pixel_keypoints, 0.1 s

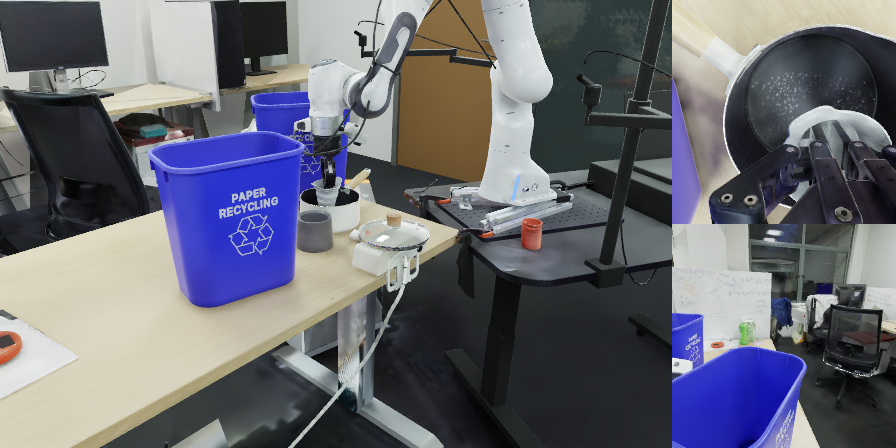R -20 -82 1470, 3 92 39, 15 38 -91, 13. Camera 593, -1 -92 -40

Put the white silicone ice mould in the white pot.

R493408508492464520495478497
